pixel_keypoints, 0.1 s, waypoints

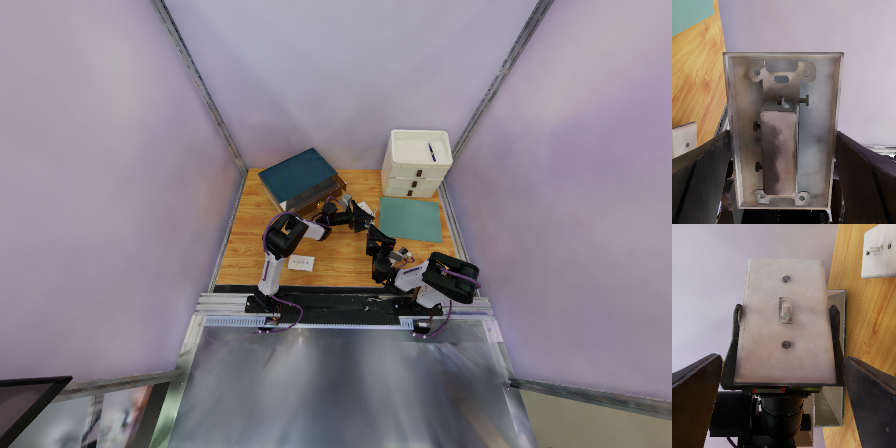R 149 36 900, 12 -85 51, 2 52 86, 85. L 148 -11 933, 98 -14 10, 1 -52 -85, 69. Camera 954, 0 -50 -86

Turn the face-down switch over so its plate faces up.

R534551503534502503532520503 L507502501535489506532503494
